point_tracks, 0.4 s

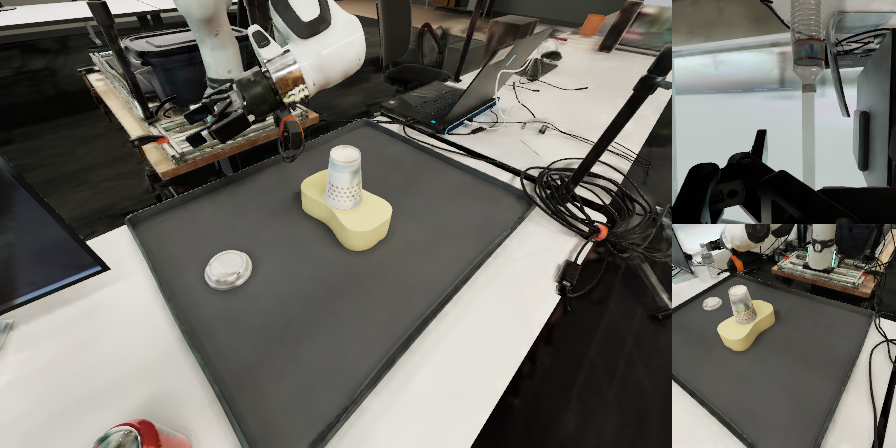R -259 -161 477, -87 49 -3, 39 66 -64, 89. Camera 473, 1 -70 -72
0: (248.3, 98.9, 0.481)
1: (186.1, 118.6, 0.512)
2: (189.0, 146.4, 0.442)

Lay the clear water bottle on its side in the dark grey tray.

0: (186.4, 138.7, 0.472)
1: (129.4, 158.8, 0.507)
2: (124.2, 193.5, 0.438)
